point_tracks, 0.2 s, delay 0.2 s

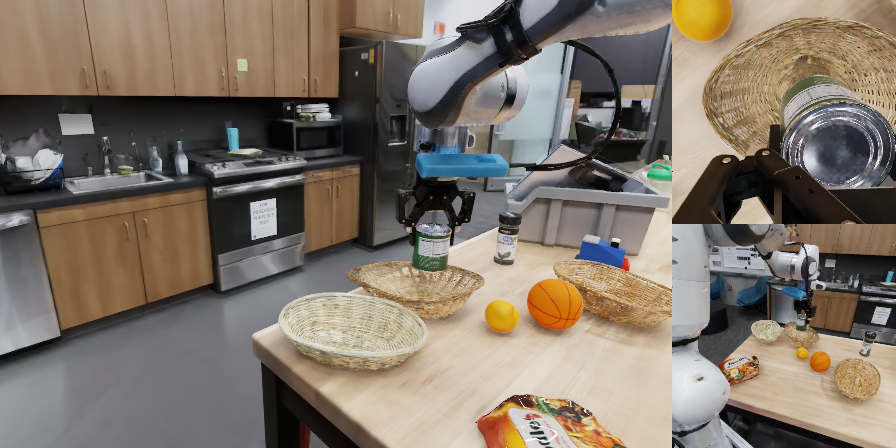R 176 33 746, -1 95 30, -100 2 -9, 68. Camera 398, 1 -95 -31
0: (436.4, 178.2, 0.710)
1: (454.0, 241.4, 0.750)
2: (407.7, 242.6, 0.742)

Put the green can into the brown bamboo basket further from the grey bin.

0: (431.5, 179.2, 0.715)
1: (438.4, 242.0, 0.755)
2: (413.6, 242.6, 0.750)
